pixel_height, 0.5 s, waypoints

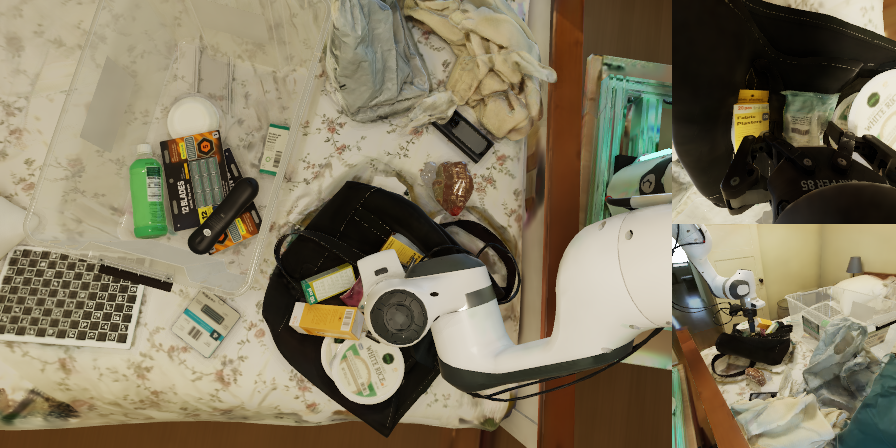R 101 949 -23, 7 100 4, -45 7 -89, 87. Camera 1038, 0 99 13, 100 0 0

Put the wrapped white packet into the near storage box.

R384302087498501502501
